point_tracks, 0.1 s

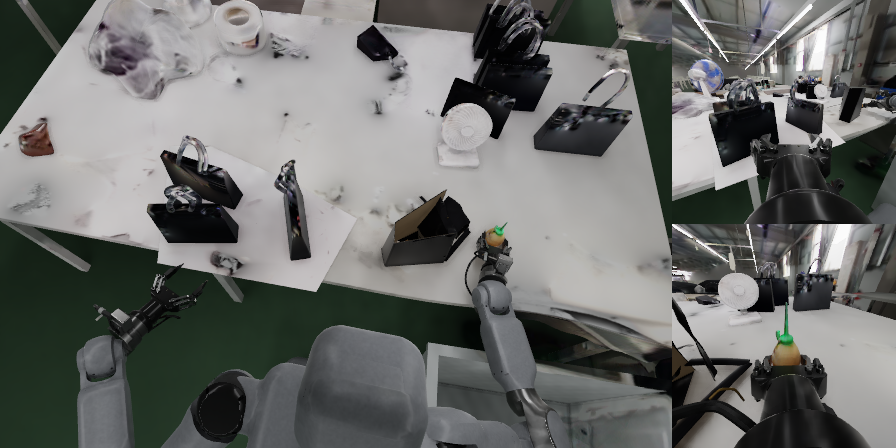R 527 37 1375, 31 -57 76, 94 31 -15, 61. L -395 138 1148, 52 -59 62, 84 49 -24, 88. Camera 1269, 0 -44 -90
0: (493.4, 257.8, 1.284)
1: (482.1, 231.2, 1.381)
2: (506.2, 238.8, 1.369)
10: (160.2, 304.0, 1.074)
11: (208.8, 283.5, 1.135)
12: (179.5, 263.6, 1.161)

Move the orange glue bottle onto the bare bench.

0: (494.3, 256.8, 1.279)
1: (489.0, 232.1, 1.373)
2: (500.9, 235.9, 1.367)
